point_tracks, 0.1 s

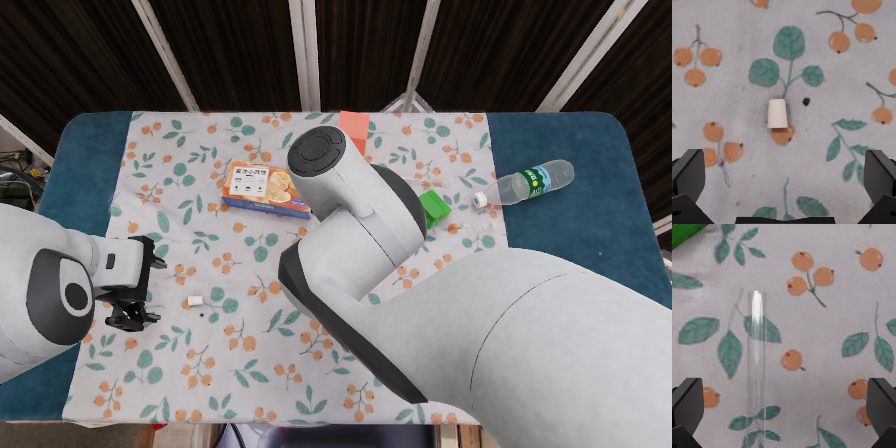R 56 34 734, 24 35 91, 1 93 -36, 85. L -316 119 719, 21 34 91, 3 93 -36, 85. Camera 852, 0 -36 -93
0: (353.9, 219.0, 0.626)
1: (366.0, 215.9, 0.753)
2: (368.2, 271.0, 0.716)
10: (108.5, 276.0, 0.609)
11: (153.7, 321.6, 0.700)
12: (161.3, 262.7, 0.737)

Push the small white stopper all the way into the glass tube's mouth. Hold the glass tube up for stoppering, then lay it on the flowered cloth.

0: (331.6, 216.9, 0.695)
1: (352.4, 214.3, 0.819)
2: (353.3, 264.5, 0.781)
10: (117.2, 277.7, 0.655)
11: (160.8, 321.0, 0.743)
12: (168.7, 265.6, 0.782)
